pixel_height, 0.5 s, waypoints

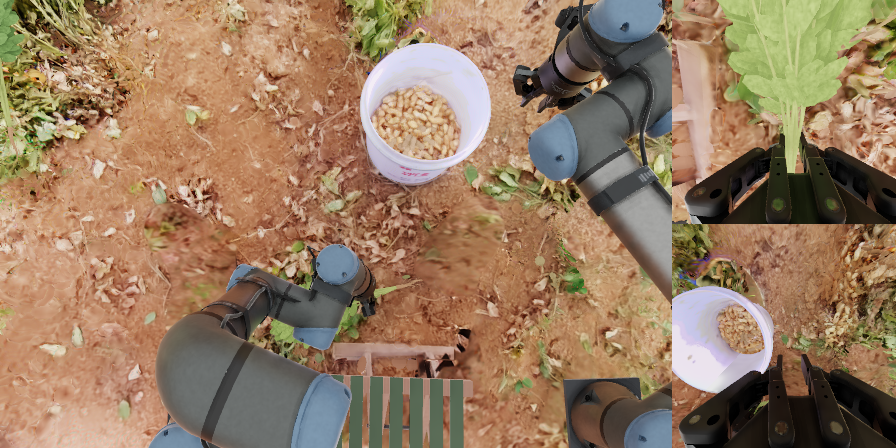R 376 919 354, 0 100 0, 94 0 -34, 27. L 97 1260 8, 27 95 -18, -20 24 95, 19. Camera 1304, 1 99 14, 100 -1 0

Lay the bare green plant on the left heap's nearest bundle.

R534103385500500500500 L370293097500500500481
